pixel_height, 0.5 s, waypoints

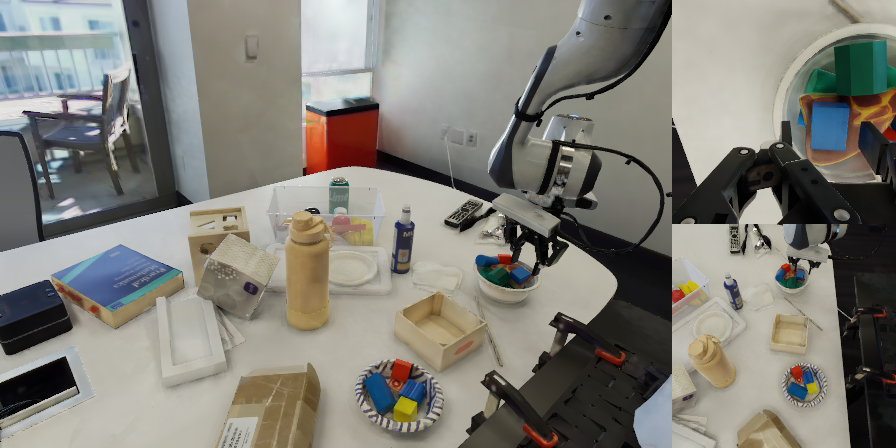R 443 539 828, -3 100 4, -54 -5 84, 53. Camera 639, 1 47 88, 100 -2 0

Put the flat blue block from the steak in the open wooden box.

R523267088501500500499
